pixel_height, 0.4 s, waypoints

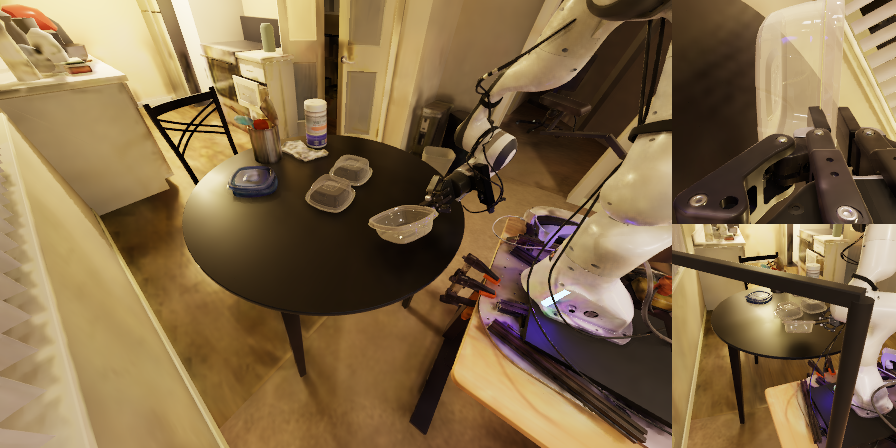R 284 450 558, -81 19 -56, -42 -85 32, 11. Camera 555, 1 69 72, 100 -2 0

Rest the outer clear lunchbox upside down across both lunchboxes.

R415182164437542477489
